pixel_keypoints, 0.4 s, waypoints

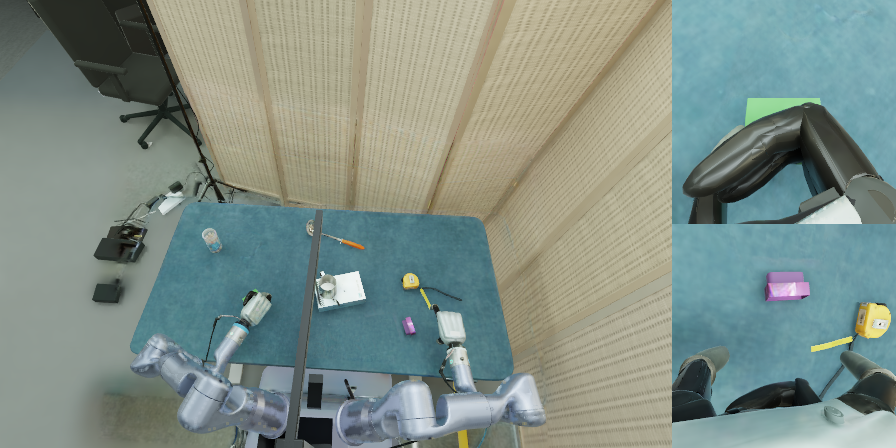R 341 349 1226, -23 29 93, -17 -95 26, 95, tips -10 75 130, -26 159 134, -26 76 91, -40 74 78, -56 68 70. L -303 285 1312, -32 -3 95, 76 -60 24, 61, tips -2 84 125, 14 142 142, 25 76 98, 36 77 77, 51 74 68. Camera 1340, 2 -55 -84

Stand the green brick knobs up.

L416613496426608493419617504
